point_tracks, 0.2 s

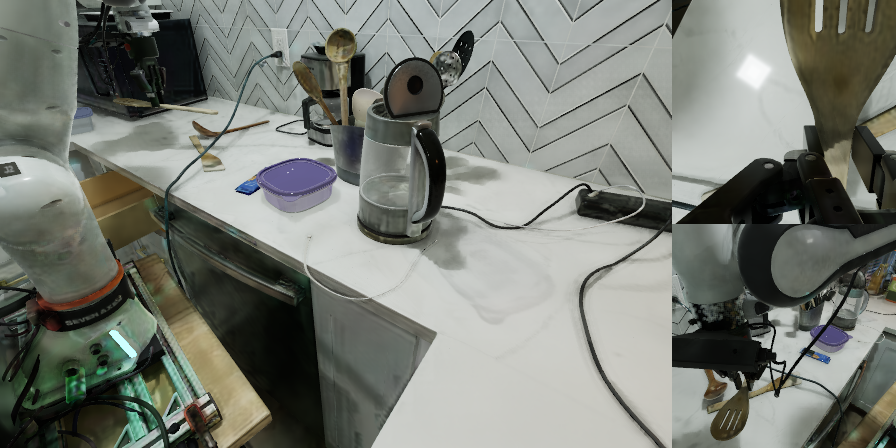R -517 -355 973, 5 88 48, 7 -48 87, 25. Camera 403, -2 -82 -57
0: (144.1, 55.2, 0.915)
1: (153.3, 102.7, 0.953)
2: (161.5, 100.2, 0.992)

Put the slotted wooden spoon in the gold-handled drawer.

0: (115.1, 54.4, 0.912)
1: (125.2, 101.5, 0.959)
2: (129.0, 100.5, 0.976)
